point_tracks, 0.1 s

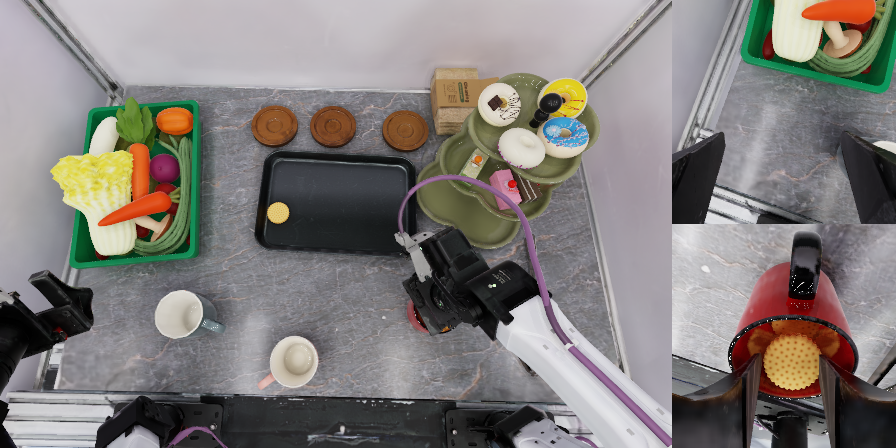R 189 162 671, -8 20 98, 86 -48 17, 46. L -419 116 532, -27 -51 82, 94 -32 11, 92. Camera 766, 0 -31 -95
0: (467.2, 314.7, 0.553)
1: (424.0, 321.0, 0.665)
2: (453.2, 302.5, 0.676)
10: (12.0, 372.4, 0.434)
11: (88.8, 290.3, 0.538)
12: (10.0, 316.3, 0.526)

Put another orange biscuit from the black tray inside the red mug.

0: (463.2, 311.4, 0.559)
1: (423.6, 315.1, 0.673)
2: (447.8, 299.9, 0.681)
10: (12.1, 372.2, 0.434)
11: (88.9, 290.2, 0.538)
12: (10.1, 316.1, 0.526)
